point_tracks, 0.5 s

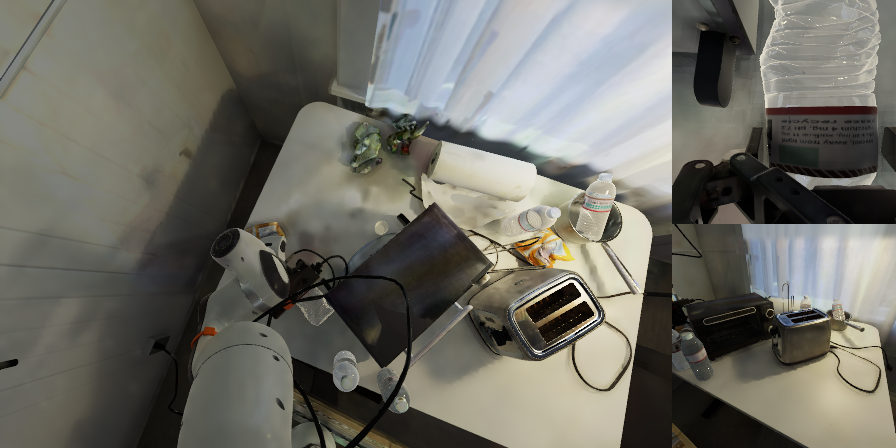R -105 195 853, 33 46 83, -72 69 -10, 85. Camera 898, -1 -21 -98
0: (280.2, 278.1, 0.754)
1: (313.2, 278.0, 0.858)
2: (286.9, 303.5, 0.848)

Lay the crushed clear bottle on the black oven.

0: (281.7, 277.4, 0.758)
1: (306.6, 285.3, 0.858)
2: (296.3, 295.2, 0.854)
